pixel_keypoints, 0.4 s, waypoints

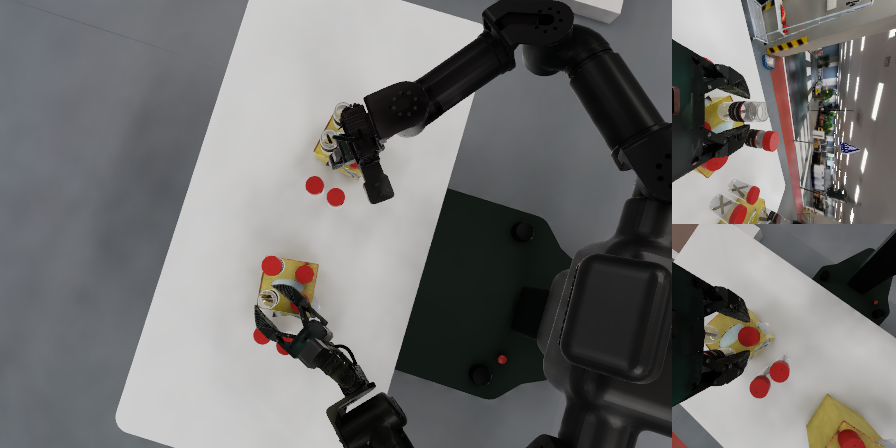R 44 -148 1273, 0 7 100, -93 36 -2, 57. L -150 156 1216, -72 -59 36, 65 -76 5, 53. Camera 1372, 0 -7 -100

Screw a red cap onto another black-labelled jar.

R522387506532396505508409505 L466660503434593503421617504
